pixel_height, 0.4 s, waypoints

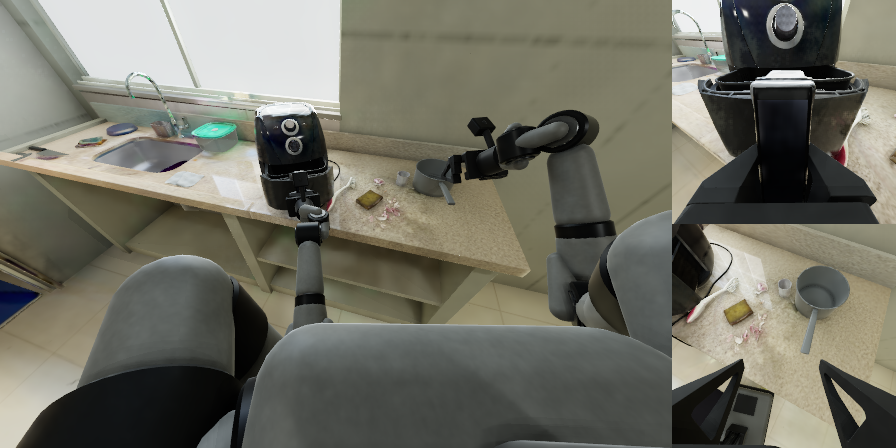R 342 315 501, -12 75 65, 98 0 18, 90. L -115 441 577, -23 18 96, 97 0 24, 29. Base. Camera 541, 1 71 70, 100 -1 0

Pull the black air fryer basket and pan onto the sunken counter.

R460174226500500500499 L286212097498518501471 B500500500
